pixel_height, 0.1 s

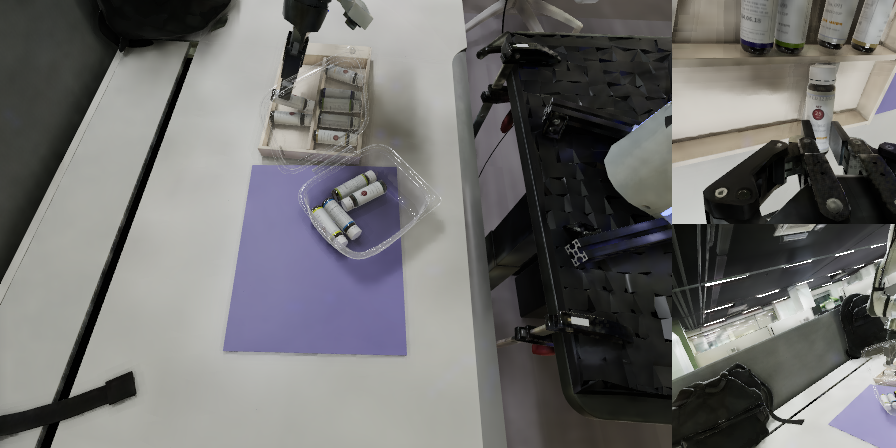R -92 505 532, -30 87 -40, 1 -41 -91, 21. Camera 566, 0 89 45, 100 0 0

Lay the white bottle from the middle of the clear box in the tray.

R287091052502500501479
